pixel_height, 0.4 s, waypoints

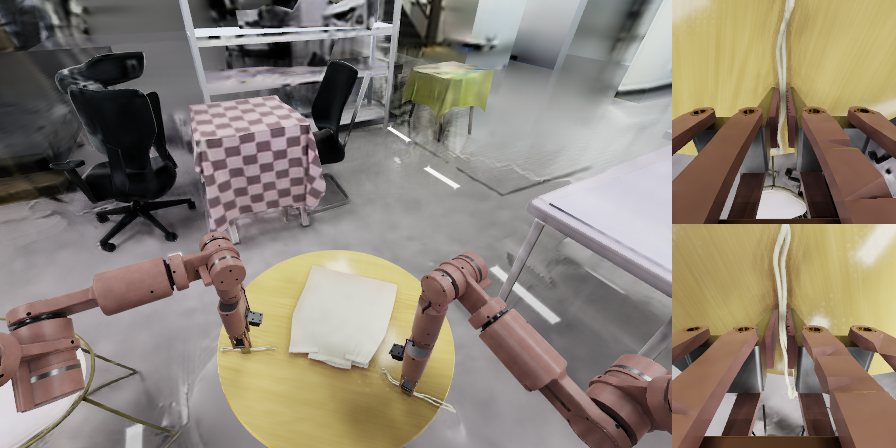R 164 721 343, 1 100 1, 54 -1 84, 7. L -221 722 442, 0 100 -1, 7 -1 -100, 6. Base. Camera 740, 0 61 79, 100 0 0

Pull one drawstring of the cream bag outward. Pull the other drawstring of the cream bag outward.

R414388019500500500493 L242346019500499501494 B500500501
